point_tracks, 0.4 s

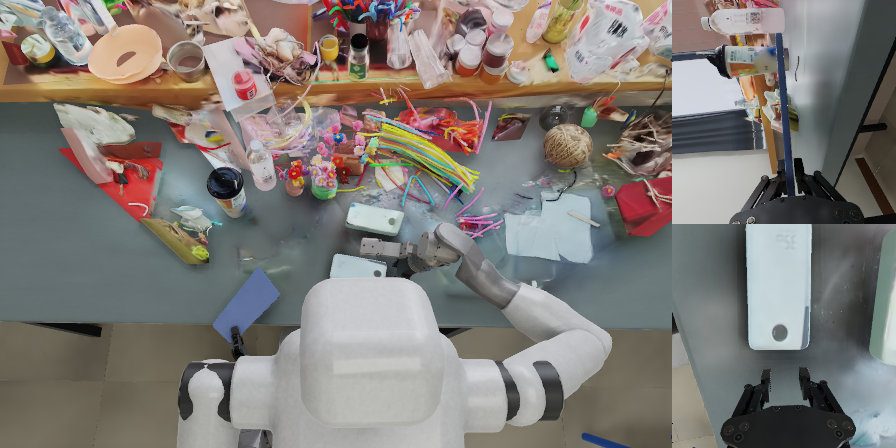R 153 124 1228, -25 28 93, 16 -93 33, 31. L -249 264 1185, -30 -88 38, 2 39 92, 9. Camera 1256, 1 -32 -95
0: (414.2, 262.3, 1.116)
1: (394.5, 281.8, 1.219)
2: (396.9, 262.5, 1.236)
10: (246.5, 378.5, 1.140)
11: (236.8, 331.3, 1.198)
12: (234.2, 329.2, 1.172)

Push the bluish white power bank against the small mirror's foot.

0: (414.2, 262.3, 1.116)
1: (394.5, 281.6, 1.219)
2: (396.8, 262.6, 1.236)
10: (255.0, 360.7, 1.139)
11: (244.1, 313.7, 1.191)
12: (241.8, 312.3, 1.173)
